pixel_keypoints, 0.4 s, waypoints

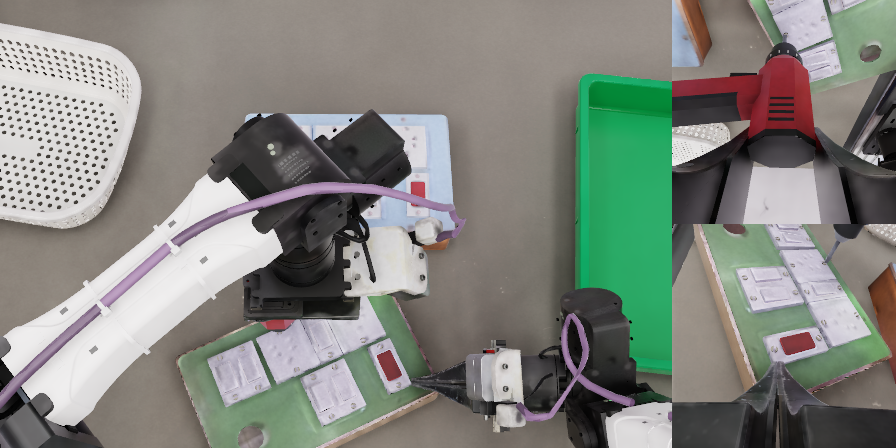R 93 169 908, -98 4 19, -2 -99 12, 0. L -64 62 803, 1 38 92, 2 92 -38, 44. Camera 962, 2 -39 -92

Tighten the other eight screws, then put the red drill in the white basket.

R704751508592762516592734518 L403554446427625468427594446
